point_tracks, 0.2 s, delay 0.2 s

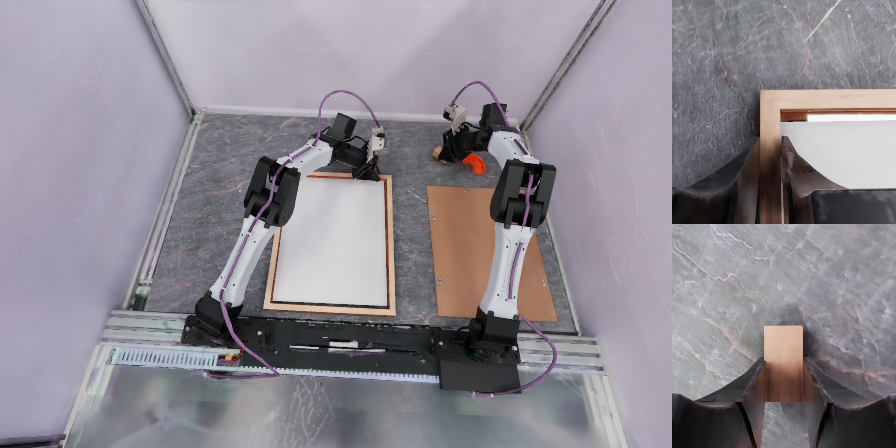R 344 -228 1131, -53 -15 84, 73 -59 35, 25. L 130 -150 1088, 87 28 40, -5 87 -49, 14. Camera 910, 1 -48 -88
0: (475.7, 152.3, 1.031)
1: (439.1, 156.6, 1.123)
2: (447.8, 149.3, 1.139)
10: (344.3, 161.8, 1.040)
11: (378.1, 179.8, 1.080)
12: (378.0, 170.9, 1.097)

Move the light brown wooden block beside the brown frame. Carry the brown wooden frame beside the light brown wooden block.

0: (478.5, 147.3, 1.010)
1: (443.6, 149.9, 1.107)
2: (447.5, 146.6, 1.114)
10: (342.3, 155.2, 1.007)
11: (377.0, 170.3, 1.055)
12: (376.8, 164.7, 1.063)
